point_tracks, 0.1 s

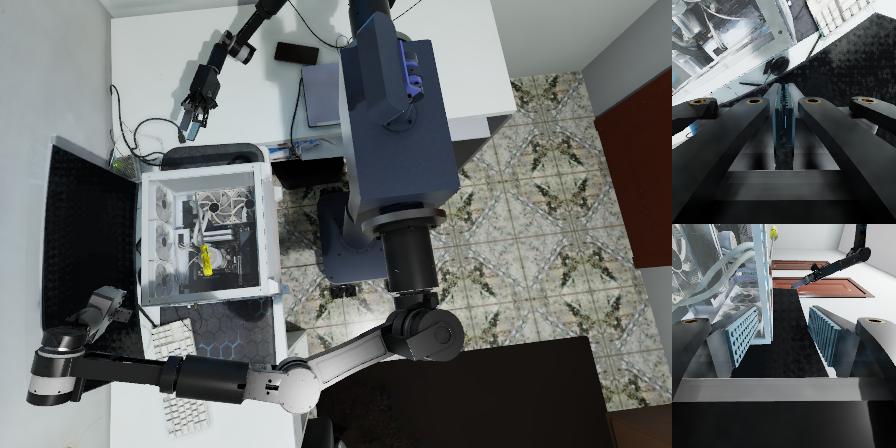R -443 -276 1072, -24 93 -26, 2 -26 -96, 48. L -542 188 885, -34 3 94, -38 91 -17, 2. Camera 1271, 0 -21 -98
0: (201.5, 98.0, 1.103)
1: (192.1, 137.5, 1.105)
2: (183.5, 125.9, 1.039)
10: (103.8, 309.3, 0.772)
11: (114.6, 304.2, 0.883)
12: (118.9, 295.7, 0.887)

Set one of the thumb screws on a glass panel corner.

0: (201.5, 98.0, 1.103)
1: (192.2, 137.7, 1.106)
2: (183.3, 125.7, 1.038)
10: (105.7, 302.2, 0.781)
11: (116.0, 297.2, 0.892)
12: (120.1, 289.7, 0.895)
